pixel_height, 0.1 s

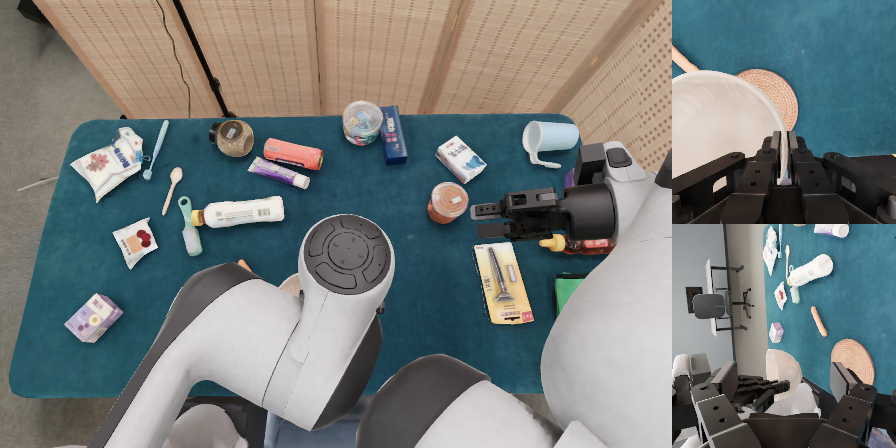R 217 509 197, -90 44 6, 44 90 -3, 72. L 5 600 82, -1 100 0, 100 1 -7, 5. Camera 854, 0 93 36, 100 1 0

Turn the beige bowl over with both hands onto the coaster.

R490226344499500481499 L341318221500500507495
